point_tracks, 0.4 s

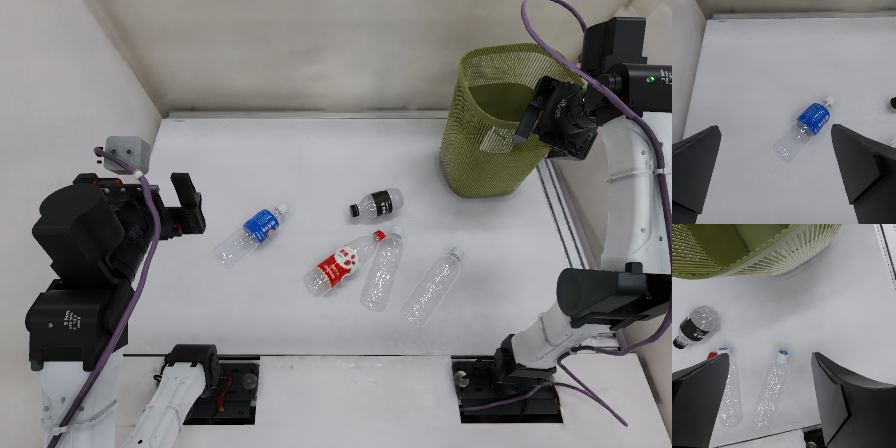R 363 -147 693, 9 -9 99, 92 40 -5, 66. L -267 -45 597, -2 -69 72, 100 -2 1, 89. Camera 852, 0 -50 -87
0: (569.1, 133.9, 0.574)
1: (513.0, 134.3, 0.696)
2: (557.5, 152.8, 0.691)
10: (138.5, 252.6, 0.511)
11: (200.7, 194.9, 0.597)
12: (131.0, 196.0, 0.597)

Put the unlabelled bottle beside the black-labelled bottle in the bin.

0: (559.3, 164.5, 0.595)
1: (501.4, 170.9, 0.716)
2: (541.2, 194.7, 0.711)
10: (138.6, 252.5, 0.511)
11: (200.7, 194.9, 0.598)
12: (131.1, 196.0, 0.597)
